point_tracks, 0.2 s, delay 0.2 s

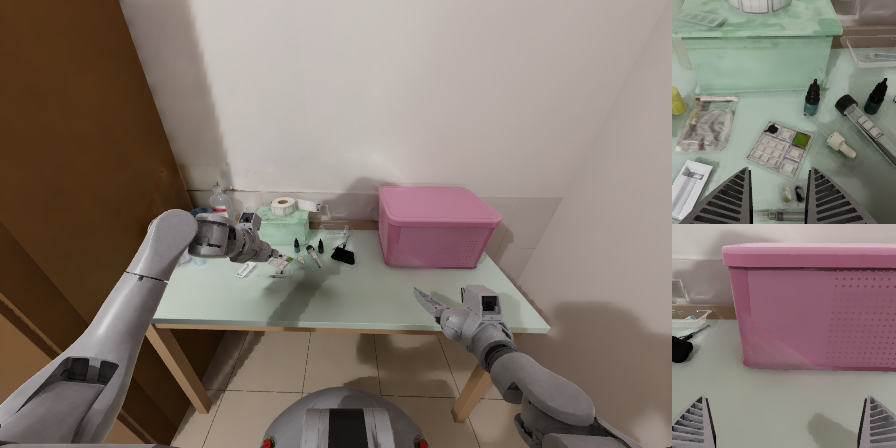R 284 186 629, 1 -18 98, 100 0 -1, 118. L -229 106 787, 7 25 97, 100 4 -8, 44. Base. Camera 597, 0 -86 -51
0: (463.1, 317.3, 0.511)
1: (414.2, 292.0, 0.630)
2: (464.8, 291.9, 0.629)
10: (254.9, 250.0, 0.672)
11: (278.3, 255.4, 0.785)
12: (260.0, 254.5, 0.790)
base: (0.000, 0.000, 0.000)

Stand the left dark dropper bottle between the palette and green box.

0: (463.0, 317.2, 0.511)
1: (414.2, 291.9, 0.630)
2: (464.8, 291.8, 0.629)
10: (254.8, 250.0, 0.672)
11: (278.2, 255.4, 0.785)
12: (260.0, 254.5, 0.790)
base: (0.018, -0.009, 0.000)
